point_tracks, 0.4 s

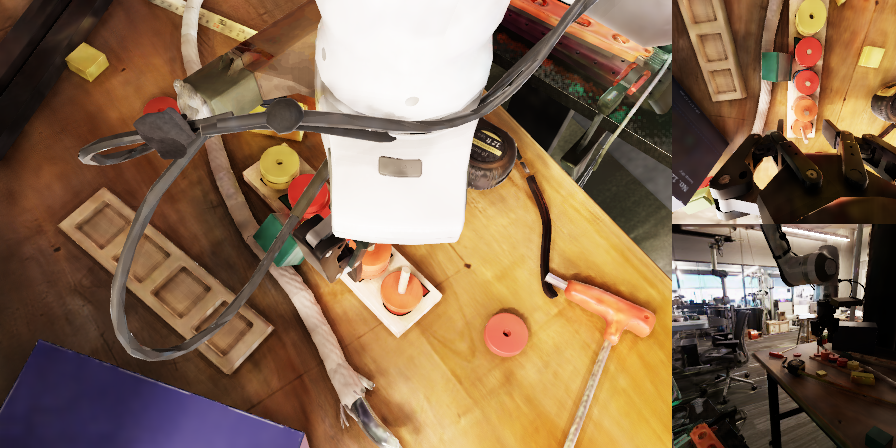R 31 16 508, -2 46 89, 74 -58 32, 51. Camera 537, 1 -45 -89
0: (388.9, 159.8, 0.402)
1: (342.0, 271.2, 0.497)
2: (407.3, 217.7, 0.519)

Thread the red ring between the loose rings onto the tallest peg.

0: (514.7, 188.7, 0.376)
1: (438.9, 296.8, 0.473)
2: (507.1, 242.6, 0.493)
